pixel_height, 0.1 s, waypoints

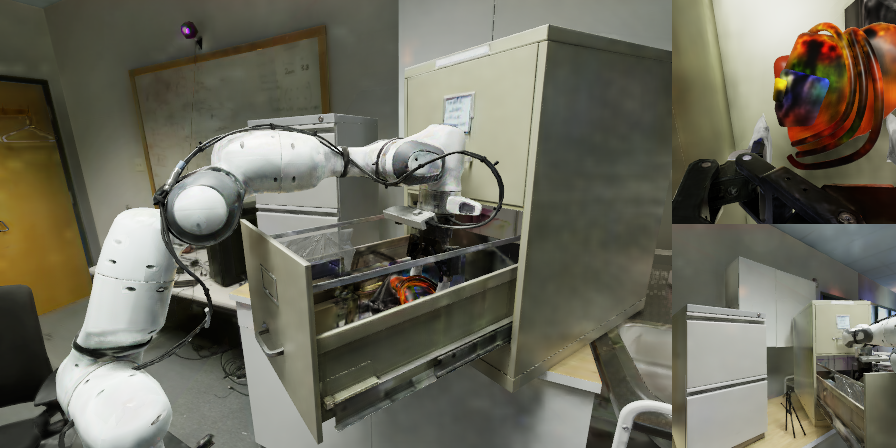R 193 335 687, -9 99 -6, -40 2 92, 80. Camera 590, -1 24 97, 100 5 0

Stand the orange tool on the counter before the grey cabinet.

R428292246502499501499
